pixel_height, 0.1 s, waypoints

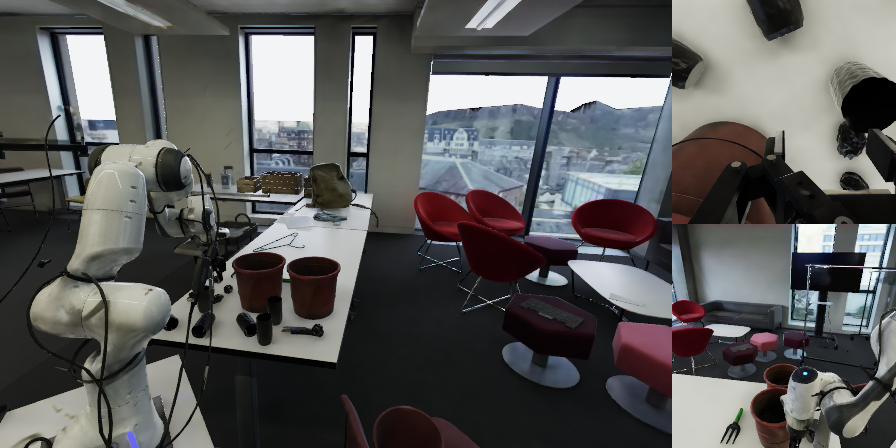R -474 590 1202, 8 100 2, -92 7 38, 64. Camera 735, 1 28 96, 100 -3 0

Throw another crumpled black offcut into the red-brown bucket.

R212279128497503497499
